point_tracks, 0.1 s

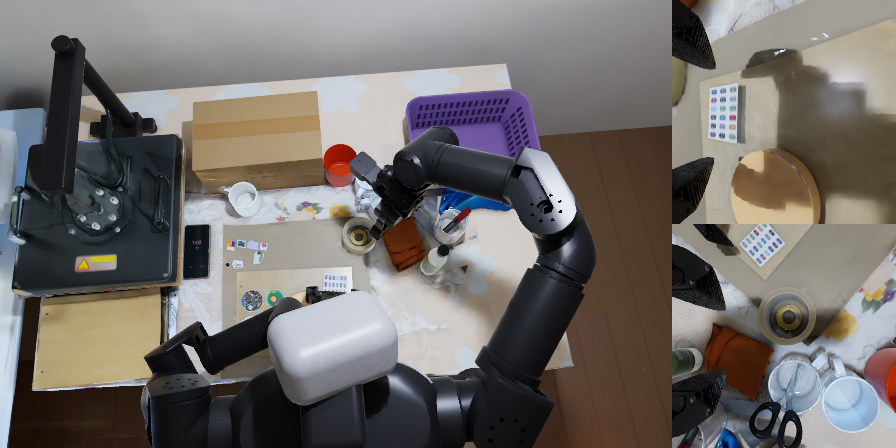R 132 3 1172, 1 29 96, 71 -68 20, 60. L -3 175 1262, 5 -14 99, -100 -7 4, 85. Camera 1296, -1 -29 -96
0: (394.0, 209.7, 1.058)
1: (377.7, 235.9, 1.164)
2: (399.5, 214.3, 1.180)
10: (332.4, 302.5, 1.143)
11: (315.3, 287.6, 1.264)
12: (354.2, 290.4, 1.260)

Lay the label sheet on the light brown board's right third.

0: (394.0, 209.6, 1.058)
1: (377.6, 235.9, 1.164)
2: (399.6, 214.2, 1.180)
10: (323.8, 299.4, 1.100)
11: (305.5, 283.8, 1.221)
12: (348.5, 287.0, 1.217)
